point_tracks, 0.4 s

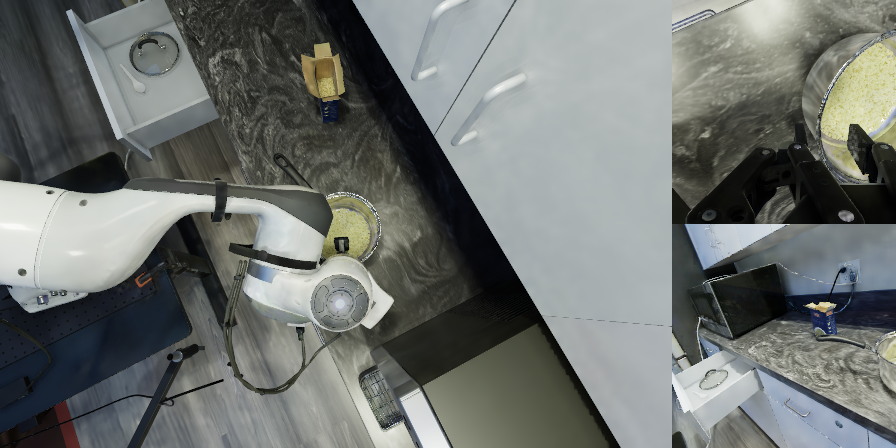R 17 94 762, 3 0 100, -7 -100 1, 39. Camera 897, 0 -21 -98
0: (343.3, 274.9, 0.642)
1: (345.0, 280.7, 0.762)
2: (343.0, 253.6, 0.762)

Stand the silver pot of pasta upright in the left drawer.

0: (343.3, 273.6, 0.643)
1: (345.3, 279.1, 0.763)
2: (342.9, 251.7, 0.762)
